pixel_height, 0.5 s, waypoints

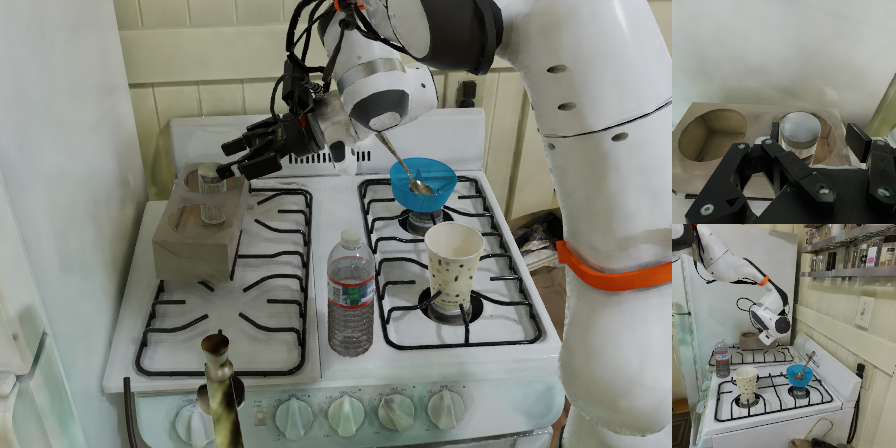R -180 574 995, -93 36 -2, -2 0 100, 69. Camera 759, 0 57 82, 100 0 0

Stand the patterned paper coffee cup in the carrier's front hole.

R340148239499496501518
